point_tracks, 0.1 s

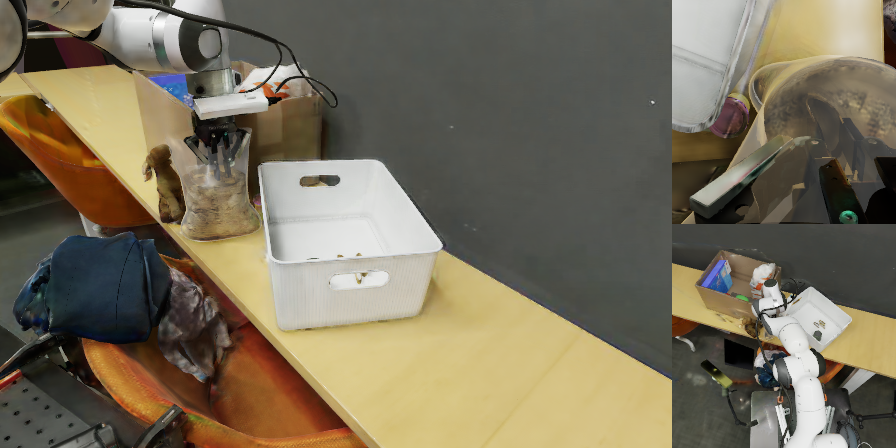R -246 -111 896, -1 87 50, -83 26 -48, 20. Camera 549, 5 -84 -54
0: (215.2, 117.7, 0.836)
1: (231.3, 171.0, 0.906)
2: (213.5, 174.8, 0.886)

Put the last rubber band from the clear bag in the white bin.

0: (206.8, 98.1, 0.829)
1: (219.9, 154.0, 0.894)
2: (210.6, 155.8, 0.885)
